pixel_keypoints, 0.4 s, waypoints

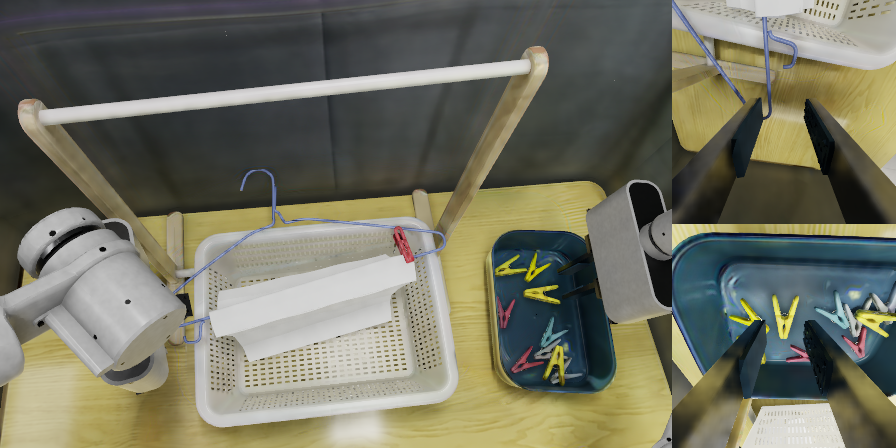R 352 88 766, -15 37 92, 1 93 -37, 29. L -230 140 644, -12 40 91, 30 89 -35, 33. Camera 817, 2 -38 -93

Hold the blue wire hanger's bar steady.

R773569567722572560727629556 L294629498321690500314635498
